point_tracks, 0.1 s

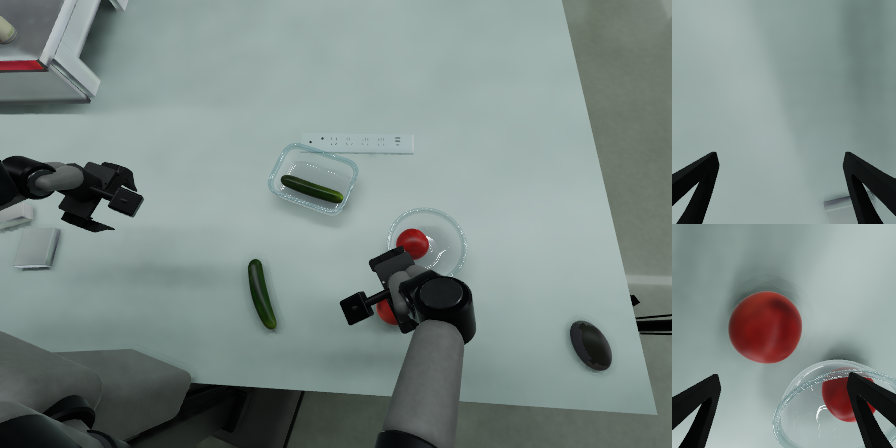R 119 131 628, 6 32 95, -40 -86 31, 89. L -455 -35 695, 6 33 94, -33 89 -30, 89. Base. Camera 758, -6 -33 -94
0: (407.5, 283.5, 0.514)
1: (411.8, 320.1, 0.611)
2: (385.5, 266.7, 0.645)
10: (74.1, 181.5, 0.582)
11: (106.1, 230.6, 0.679)
12: (133.4, 185.1, 0.711)
base: (0.000, 0.000, 0.000)

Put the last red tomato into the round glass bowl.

0: (403.5, 294.0, 0.526)
1: (410.0, 328.3, 0.622)
2: (380.8, 276.8, 0.657)
10: (74.0, 181.4, 0.582)
11: (106.1, 230.6, 0.679)
12: (133.3, 185.1, 0.711)
base: (0.000, 0.000, -0.001)
